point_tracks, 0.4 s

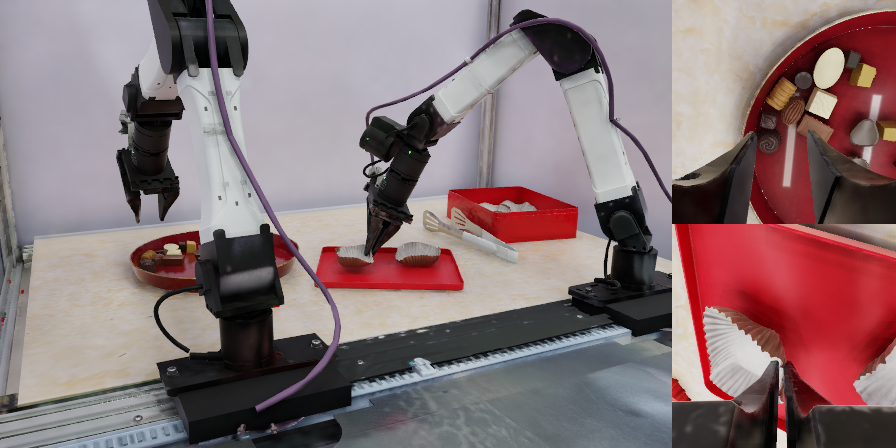R 62 44 1129, -42 83 36, 91 37 21, 4. L -336 -20 1111, -30 62 73, 88 -12 47, 37. Camera 367, 0 -97 -26
0: (400.2, 192.0, 1.085)
1: (364.1, 245.5, 1.126)
2: (375.7, 250.3, 1.131)
10: (154.7, 167.0, 1.024)
11: (164.7, 210.9, 1.124)
12: (132.1, 214.4, 1.097)

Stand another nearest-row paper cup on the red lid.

0: (399.8, 194.6, 1.088)
1: (363.9, 247.7, 1.129)
2: (374.1, 252.0, 1.134)
10: (154.6, 166.9, 1.024)
11: (164.7, 210.7, 1.124)
12: (132.0, 214.3, 1.097)
